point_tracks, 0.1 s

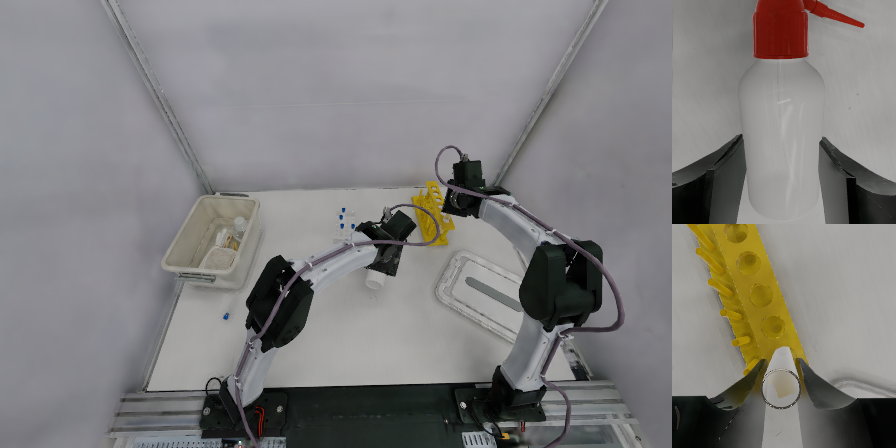R 366 -49 875, 23 -11 97, 95 23 -20, 17. L 126 124 815, 16 18 97, 95 25 -20, 47. Camera 802, -2 -63 -77
0: (458.6, 211.2, 0.759)
1: (445.0, 207.3, 0.879)
2: (457.2, 209.9, 0.871)
10: (377.9, 264.4, 0.699)
11: (389.7, 269.2, 0.809)
12: (367.4, 262.8, 0.822)

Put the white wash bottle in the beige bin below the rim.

0: (458.6, 211.4, 0.761)
1: (447.8, 207.9, 0.879)
2: (454.4, 209.3, 0.875)
10: (362.9, 259.6, 0.680)
11: (368.6, 263.2, 0.795)
12: (360.9, 260.8, 0.799)
